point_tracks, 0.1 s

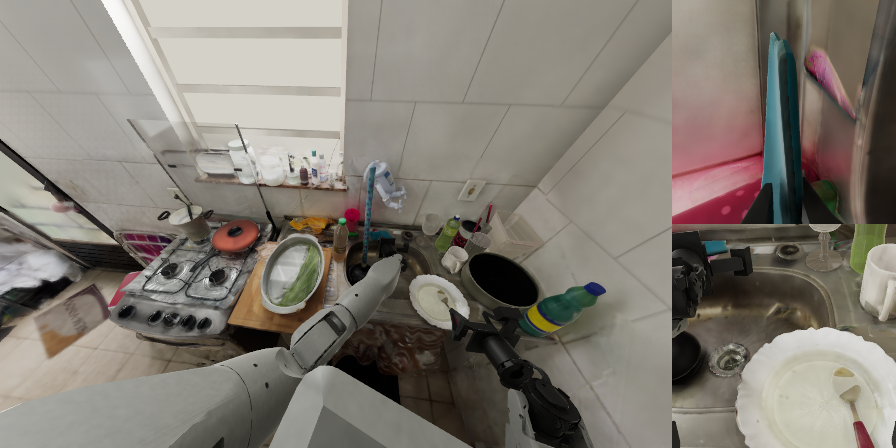R 373 252 525, 5 -34 94, 99 11 -1, 89. L 228 73 942, -7 -43 90, -2 90 43, 11. Base. Head 25 46. Camera 794, 0 -71 -70
0: (503.3, 357.5, 0.412)
1: (449.9, 312.0, 0.526)
2: (489.0, 316.4, 0.525)
10: (389.2, 252.1, 0.834)
11: (381.2, 241.3, 0.948)
12: (381.9, 235.9, 0.935)
base: (0.000, 0.000, 0.000)
head: (0.434, 0.809)

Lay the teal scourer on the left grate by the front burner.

0: (503.3, 357.5, 0.412)
1: (449.9, 312.0, 0.526)
2: (488.9, 316.4, 0.525)
10: (389.9, 251.7, 0.828)
11: (382.0, 239.9, 0.941)
12: (382.5, 236.4, 0.932)
